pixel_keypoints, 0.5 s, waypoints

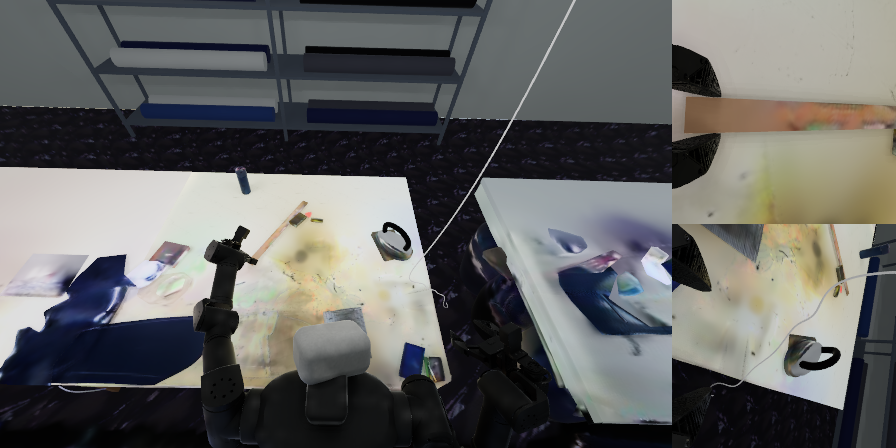R 425 344 931, -30 -23 93, 93 -30 23, 92. L -414 175 1355, 21 24 95, 88 38 -29, 37. Camera 1185, 2 -64 -77

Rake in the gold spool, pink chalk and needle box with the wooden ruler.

L407550499423557501420554494
